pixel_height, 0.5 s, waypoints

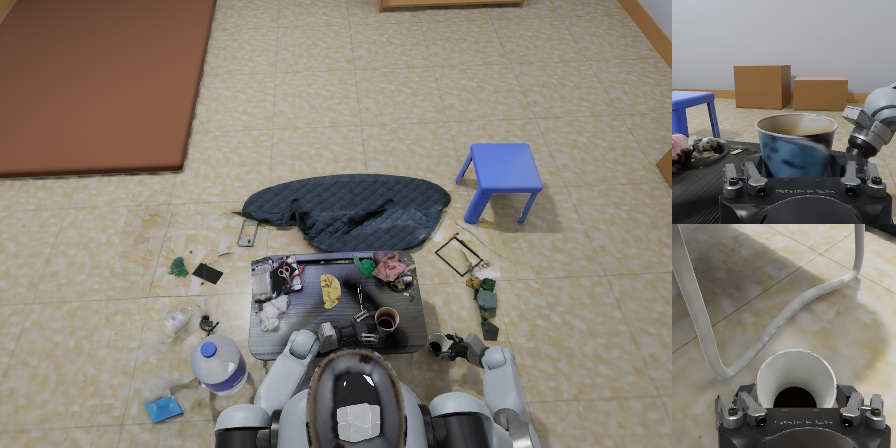R 377 1598 489, -48 77 42, 67 1 74, 76. L 161 1361 491, 94 14 30, 31 0 -95, 67. Camera 1667, -1 84 55, 100 1 0

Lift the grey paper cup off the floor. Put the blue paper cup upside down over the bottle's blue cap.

R445338147496503506477 L370321345510500511486
